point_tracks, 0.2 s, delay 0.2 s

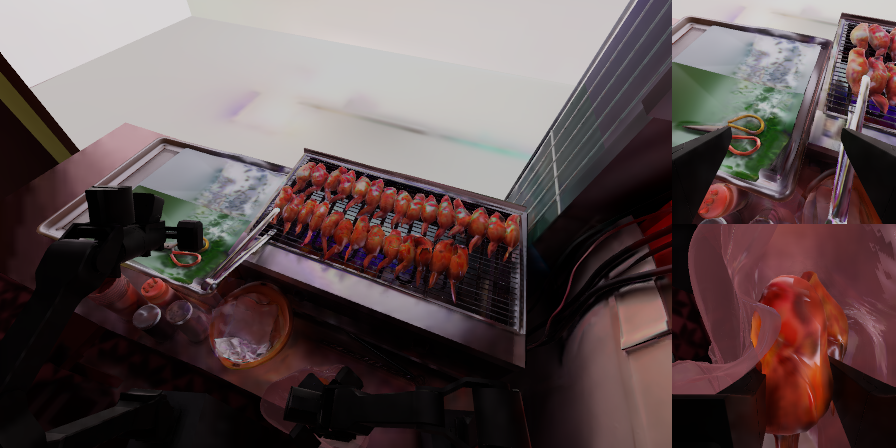R -33 444 726, -22 43 87, 67 -59 46, 32. L -363 7 673, 5 -19 98, 100 7 -3, 86. Camera 914, 0 -63 -78
0: (333.1, 411.6, 0.622)
1: (315.2, 415.1, 0.715)
2: (329.7, 396.6, 0.738)
10: (138.9, 240.1, 0.556)
11: (198.7, 228.7, 0.672)
12: (153.0, 225.6, 0.675)

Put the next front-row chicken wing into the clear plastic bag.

0: (332.9, 411.5, 0.622)
1: (310.6, 420.5, 0.708)
2: (333.7, 391.5, 0.745)
10: (138.8, 240.0, 0.556)
11: (198.7, 228.7, 0.671)
12: (152.9, 225.6, 0.675)
